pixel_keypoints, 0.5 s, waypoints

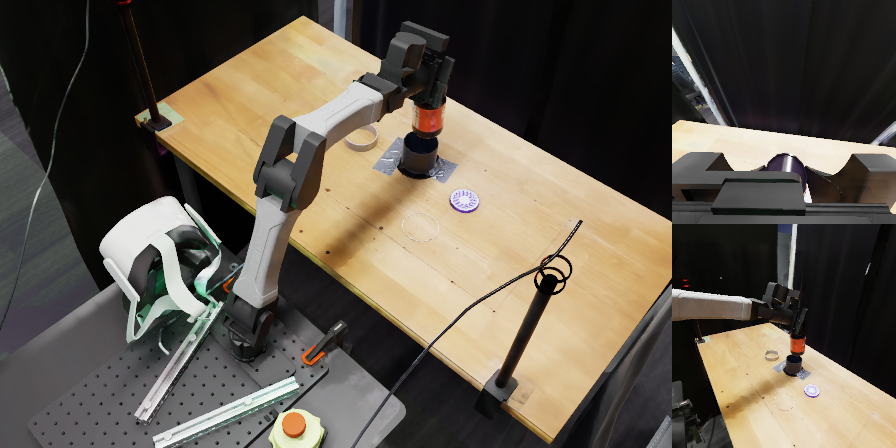R 196 -285 1398, 53 -37 76, 82 44 -36, 57. Camera 1137, 0 -62 -78

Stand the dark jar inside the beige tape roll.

R501297551521283547536282554
